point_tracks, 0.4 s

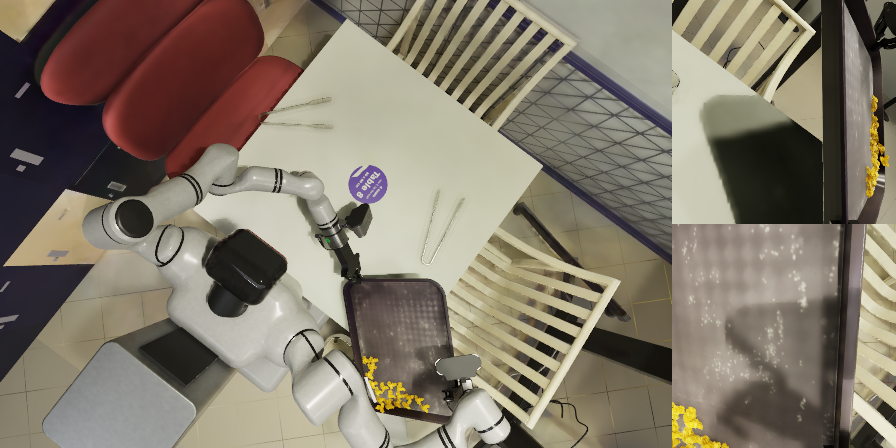R 319 436 1056, 12 23 97, 99 -15 -9, 8. L 62 157 1143, 39 78 50, -37 63 -69, 6. Camera 1261, 1 -7 -100
0: (465.8, 398.3, 0.940)
1: (451.8, 390.3, 1.058)
2: (462.5, 389.2, 1.055)
10: (341.7, 247.8, 1.083)
11: (356.4, 282.6, 1.134)
12: (359.4, 276.0, 1.151)

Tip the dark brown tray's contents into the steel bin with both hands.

0: (465.9, 399.1, 0.939)
1: (453.5, 391.3, 1.055)
2: (461.2, 390.4, 1.053)
10: (341.9, 248.6, 1.084)
11: (357.0, 282.6, 1.136)
12: (359.3, 277.6, 1.150)
